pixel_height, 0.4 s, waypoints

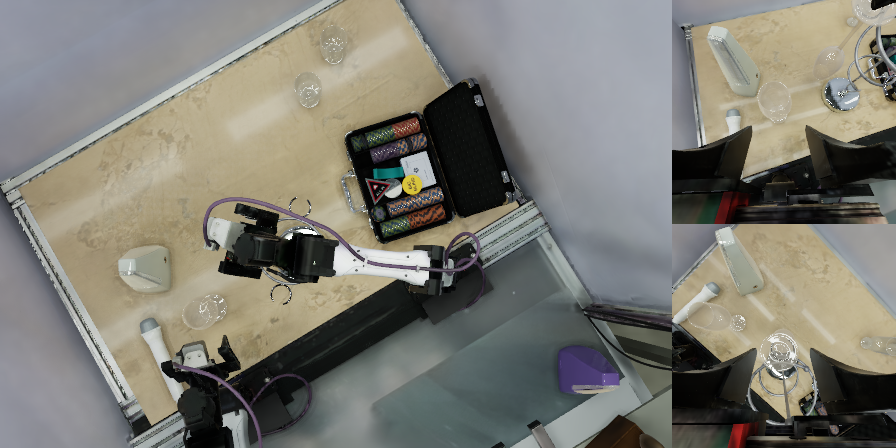R -185 1278 43, -69 69 22, 26 -5 97, 87. L -281 1347 -185, -22 51 83, 97 -1 26, 87. Camera 1572, 1 100 6, 100 -1 0

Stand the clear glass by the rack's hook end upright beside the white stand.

R247242270502500492501 L204345226499500501501
